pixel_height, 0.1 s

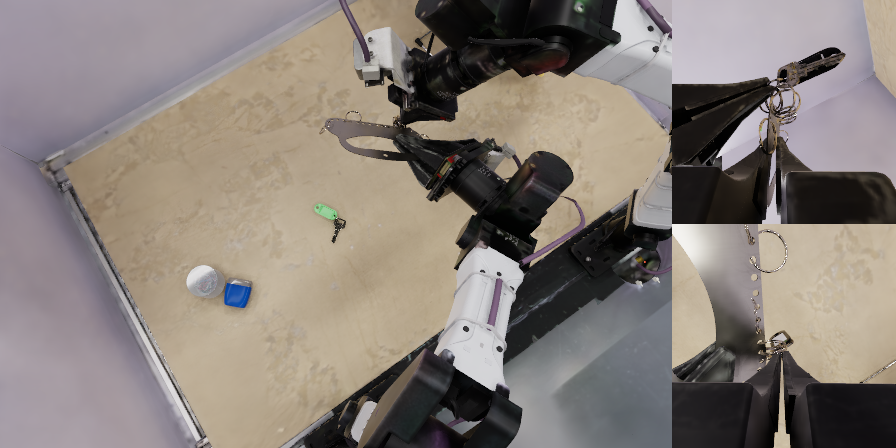R 101 557 304, -58 81 3, -3 -5 100, 2. L 100 551 261, -65 15 75, -31 84 -44, 5. Camera 809, 0 97 24, 100 0 0

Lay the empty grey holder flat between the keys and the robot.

R402113247503504498498 L405141256498501501495
